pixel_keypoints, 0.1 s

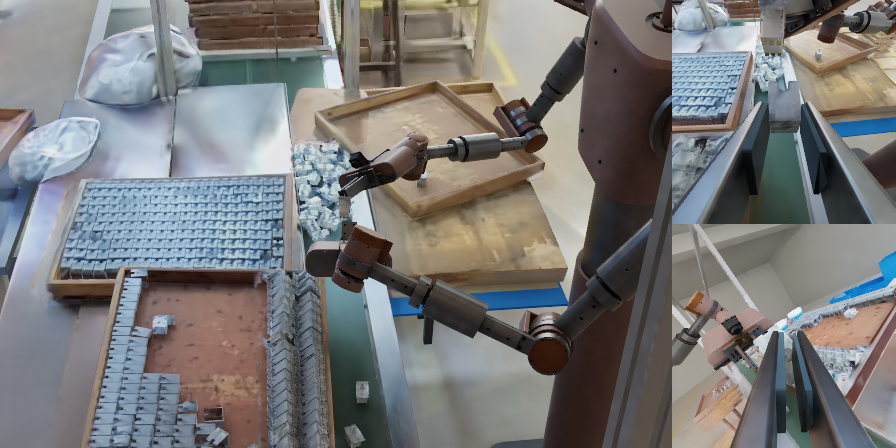R 21 -60 1887, -53 41 -74, -74 19 64, 5. L 25 40 1805, 2 -17 99, 100 1 -2, 20. Camera 1312, 0 -81 -59

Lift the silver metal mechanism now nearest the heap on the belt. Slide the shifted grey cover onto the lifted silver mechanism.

R545429500519462500512465498 L514549506523525505506525505
